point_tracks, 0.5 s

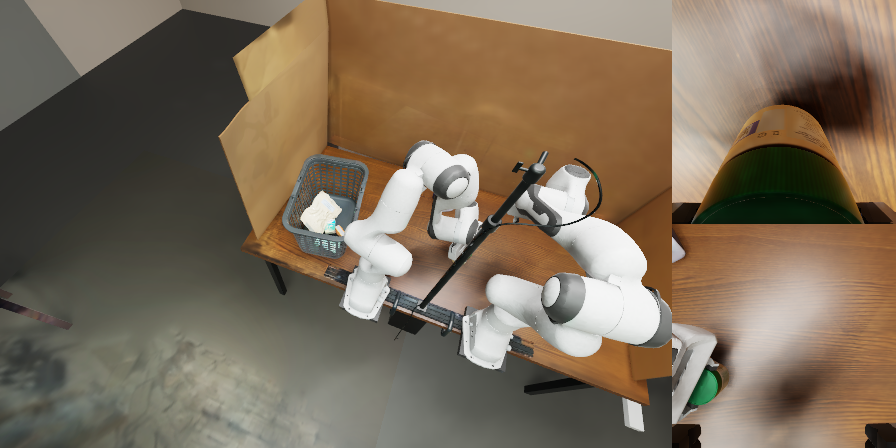R 729 -2 1139, 3 55 83, 93 28 -22, 78. L 576 128 1363, 22 75 63, 72 -56 41, 68. Camera 1300, 0 -54 -84
0: (547.1, 204.1, 1.039)
1: (515.6, 219.8, 1.149)
2: (543.4, 227.1, 1.128)
10: (465.2, 233.1, 1.287)
11: (469.1, 246.7, 1.381)
12: (458.3, 258.3, 1.345)

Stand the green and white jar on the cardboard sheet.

10: (464.2, 232.8, 1.298)
11: (468.9, 245.4, 1.394)
12: (456.7, 258.2, 1.356)
